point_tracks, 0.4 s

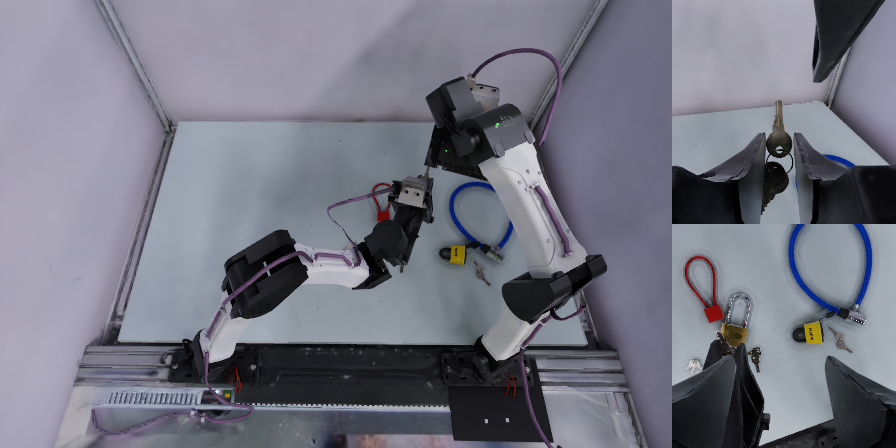R 242 -119 819, 27 -14 95, 93 28 -23, 66. L 190 -93 879, 35 -91 22, 90 26 -36, 19. Camera 966, 0 -51 -86
0: (457.4, 165.3, 0.705)
1: (435.6, 159.5, 0.829)
2: (478.7, 170.3, 0.809)
10: (407.2, 231.8, 0.852)
11: (433.4, 182.8, 0.872)
12: (415.8, 178.8, 0.886)

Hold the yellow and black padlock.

0: (466.0, 184.8, 0.760)
1: (448.2, 183.3, 0.889)
2: (484.3, 213.5, 0.857)
10: (407.2, 231.8, 0.852)
11: (429.1, 181.8, 0.875)
12: (420.0, 179.8, 0.882)
